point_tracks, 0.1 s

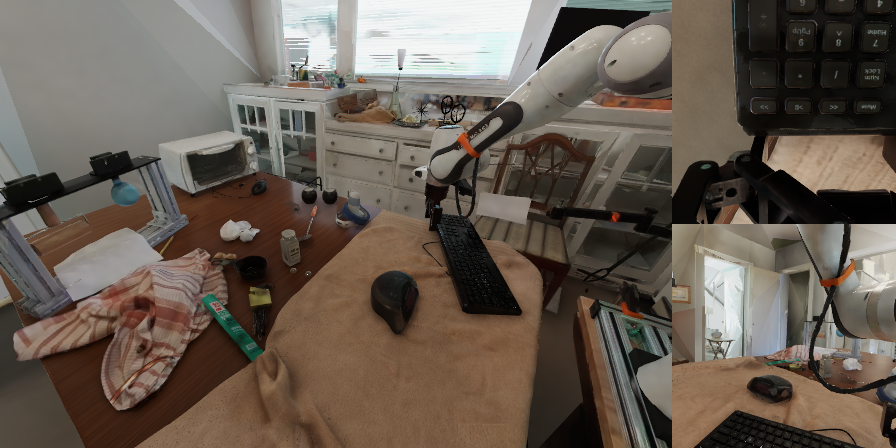R 342 0 996, 1 84 55, -11 54 -83, 84. Camera 544, 0 -85 -53
0: (435.6, 194.6, 0.931)
1: (427.0, 216.5, 1.039)
2: (431.9, 231.9, 0.953)

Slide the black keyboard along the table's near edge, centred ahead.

0: (440.1, 195.4, 0.923)
1: (431.0, 218.1, 1.030)
2: (436.3, 233.3, 0.942)
